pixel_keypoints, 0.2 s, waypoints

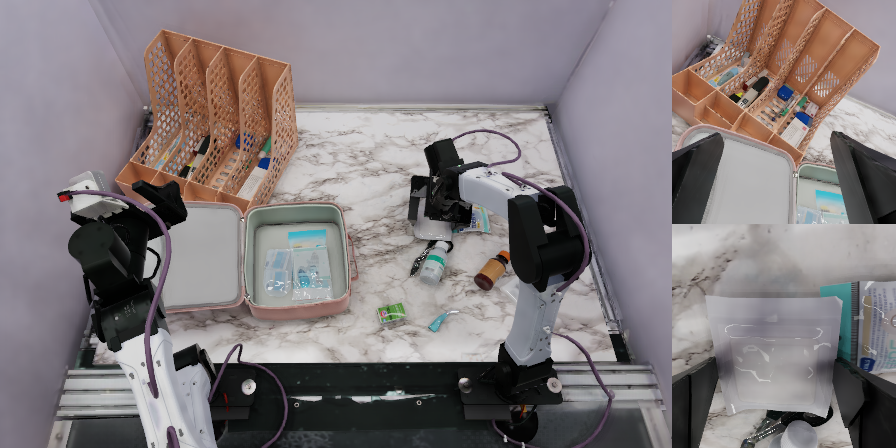R 235 -10 1106, 3 17 98, 99 11 -5, 88. L -320 -50 785, -13 -83 54, 91 -32 -27, 89. Camera 968, 1 -50 -87

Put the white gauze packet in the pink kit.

R606483507575494506617502506 L309546500
